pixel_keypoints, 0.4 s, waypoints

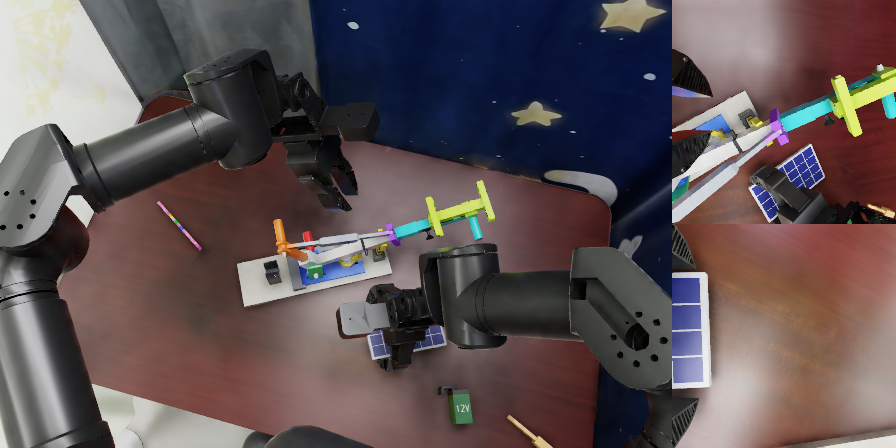R 71 202 958, -29 40 87, -18 -91 36, 94. L 16 -44 890, 41 58 70, -31 82 -49, 28. Camera 969, 0 -36 -93

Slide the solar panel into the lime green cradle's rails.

R551649494541699509533639493 L478391500504480499514443502
